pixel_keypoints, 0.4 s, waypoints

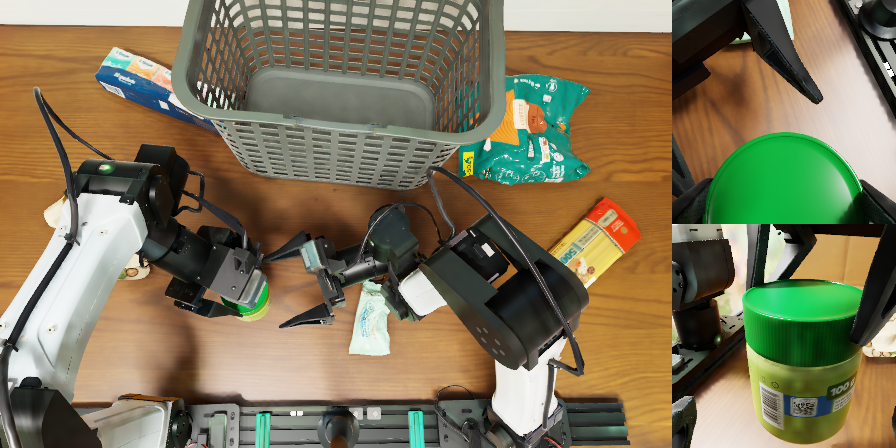R -85 99 688, -95 31 -8, -32 -90 30, 96. L -127 91 641, 54 49 68, -38 87 -33, 65. Camera 788, 3 -33 -94

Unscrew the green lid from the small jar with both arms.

R495572497427662499410555499 L342543502403623510416580489
